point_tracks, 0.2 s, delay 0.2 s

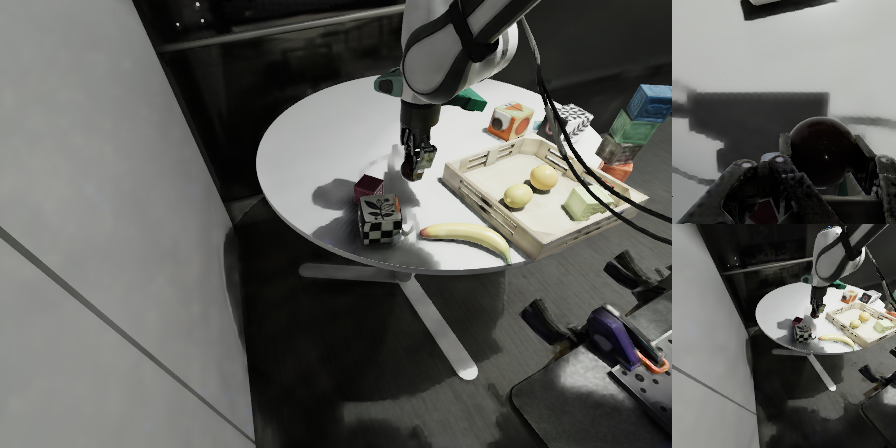R 169 -121 716, 7 70 71, 18 69 -70, 47. Camera 527, -7 -70 -71
0: (418.6, 118.0, 0.632)
1: (407.7, 160.6, 0.740)
2: (418.4, 178.1, 0.693)

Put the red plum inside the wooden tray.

0: (419.3, 115.8, 0.630)
1: (411.3, 163.6, 0.725)
2: (415.7, 170.7, 0.705)
